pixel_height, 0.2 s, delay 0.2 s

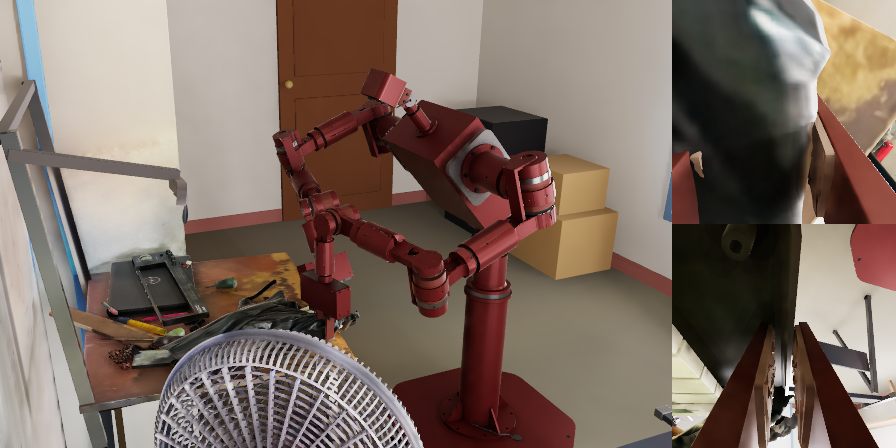R 3 853 1671, 31 88 -37, 77 0 64, 7. L -27 833 1503, 0 100 0, 64 0 -77, 25. Base. Head 0 63. Camera 876, 0 34 94, 100 0 0

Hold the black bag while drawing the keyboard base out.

R341304024500497500493 L324333043500499500475 B500500500
